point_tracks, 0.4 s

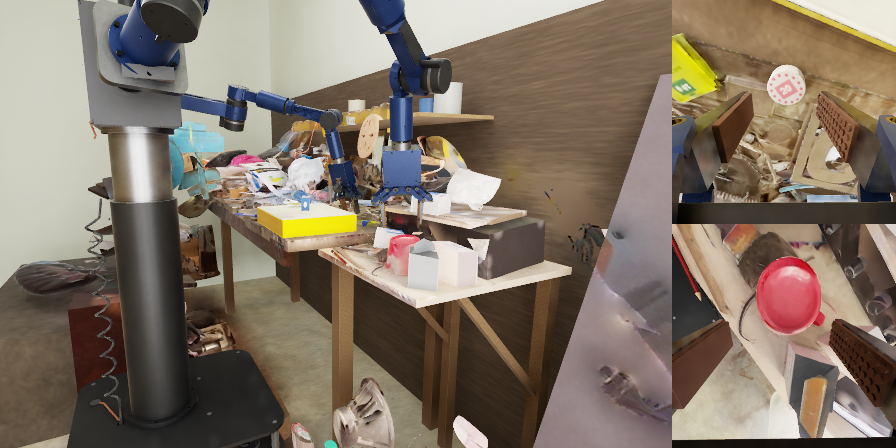R 154 -3 942, 8 89 45, 99 -4 -10, 74. L 55 -48 1451, 24 93 29, -67 -5 74, 52. Camera 261, 0 -98 -18
0: (401.4, 174.4, 0.888)
1: (381.4, 223.4, 0.947)
2: (421.9, 221.9, 0.937)
10: (343.2, 179.1, 1.417)
11: (344.3, 210.6, 1.478)
12: (358.2, 211.2, 1.424)

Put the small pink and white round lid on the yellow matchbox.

0: (401.4, 174.4, 0.888)
1: (381.3, 223.4, 0.947)
2: (422.2, 221.9, 0.937)
10: (343.0, 183.5, 1.419)
11: (343.9, 214.8, 1.481)
12: (358.2, 215.5, 1.426)
